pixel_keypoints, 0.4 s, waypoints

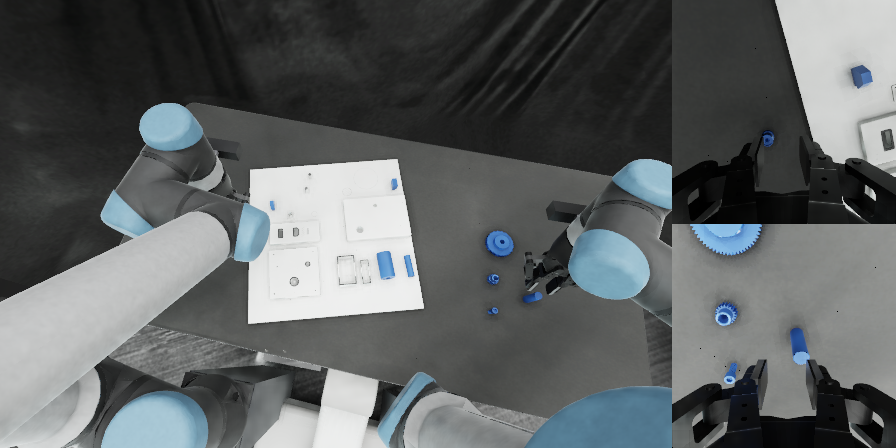R 411 120 668, -1 61 80, 98 17 -11, 31. L -239 -31 749, 0 38 93, 98 17 -7, 29. Camera 758, 0 -37 -93

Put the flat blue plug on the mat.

R740542500690586501720594500 L423418539444457537423460529
